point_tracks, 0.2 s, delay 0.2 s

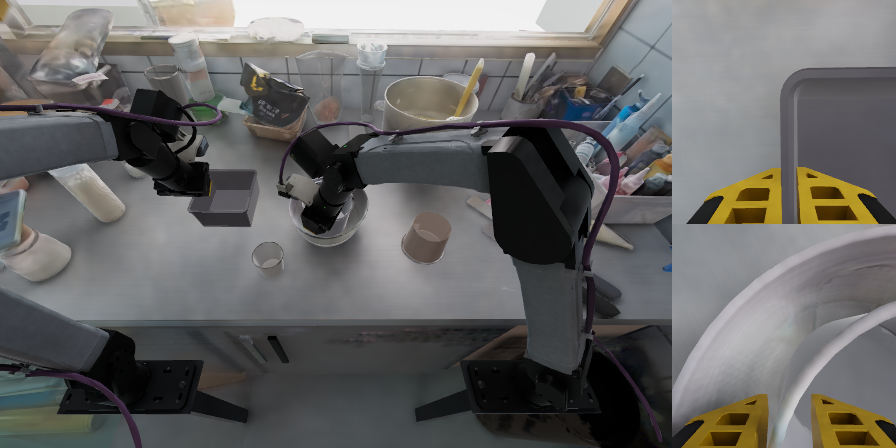R -48 -7 642, -33 39 86, 42 -76 50, 18. L -300 -75 620, 2 21 98, 100 1 -3, 3. Camera 568, 1 -61 -79
0: (331.3, 196.4, 0.538)
1: (311.2, 227.3, 0.632)
2: (318.8, 214.9, 0.651)
10: (167.9, 168.4, 0.503)
11: (206.0, 190.1, 0.620)
12: (195.9, 190.0, 0.620)

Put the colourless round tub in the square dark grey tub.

0: (332.8, 194.5, 0.532)
1: (313.1, 223.2, 0.630)
2: (317.2, 216.4, 0.640)
10: (168.0, 168.5, 0.503)
11: (205.5, 190.2, 0.620)
12: (196.6, 190.1, 0.620)
